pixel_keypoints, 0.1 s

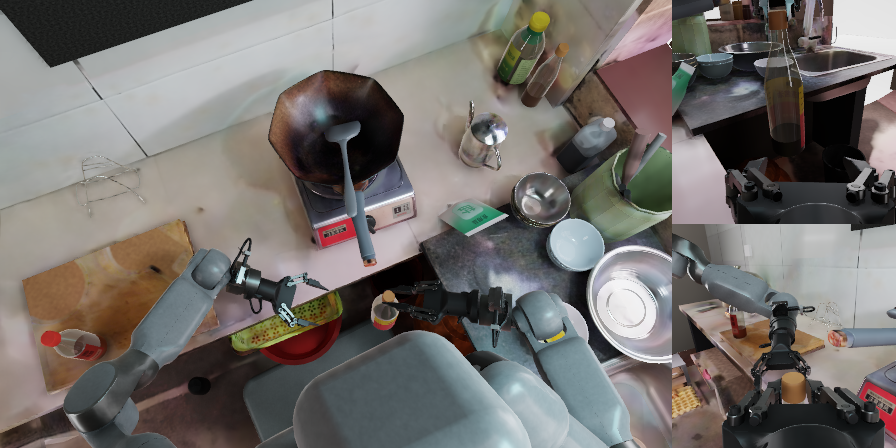R 113 158 1074, -94 -5 34, 19 -91 37, 28. L -33 202 1206, 90 33 29, -23 92 -32, 87. Camera 1312, 0 -33 -94

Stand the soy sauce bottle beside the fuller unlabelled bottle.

R612619498555616505556602496 L441603500481658499492590501
